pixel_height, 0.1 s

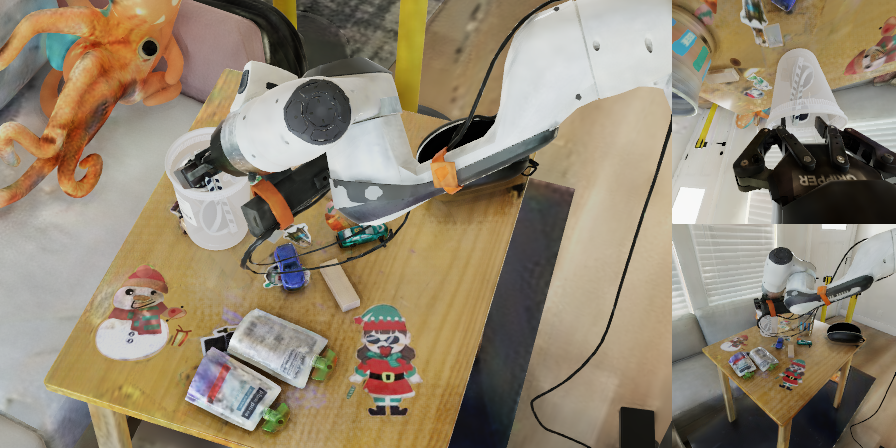R -172 1069 969, -45 75 48, -73 0 -69, 56. Camera 1195, 0 78 63, 100 0 0

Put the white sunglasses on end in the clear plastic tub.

R205157136499500500499
